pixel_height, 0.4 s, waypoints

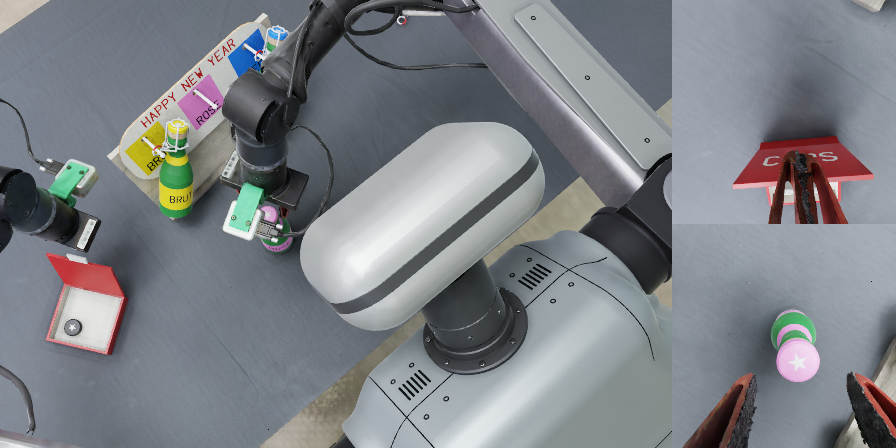R -98 863 243, -8 97 -22, -93 1 36, 46. L -385 917 209, 0 100 3, 94 2 -35, 0. Camera 1064, 0 97 24, 100 0 0

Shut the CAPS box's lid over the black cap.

R267201204500500500501 L079230144496500500500
